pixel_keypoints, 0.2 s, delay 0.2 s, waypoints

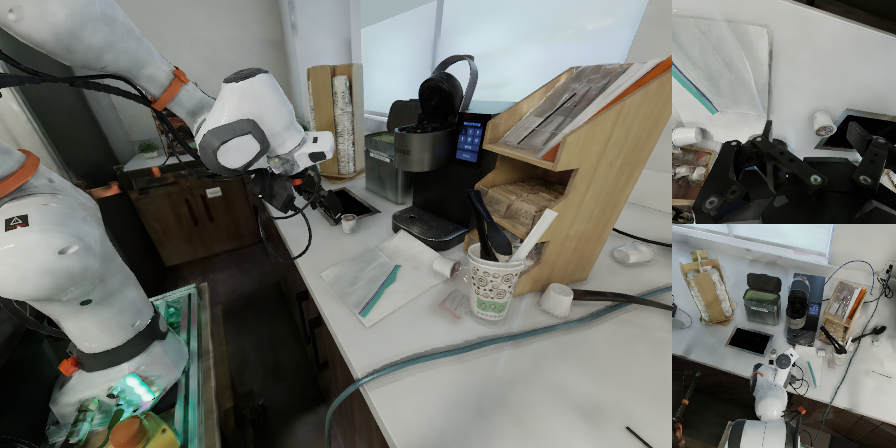R -21 -23 646, 37 61 70, -62 -40 67, 88. Camera 423, -8 -87 -49

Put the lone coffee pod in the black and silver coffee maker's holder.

R481429613513487601489467593
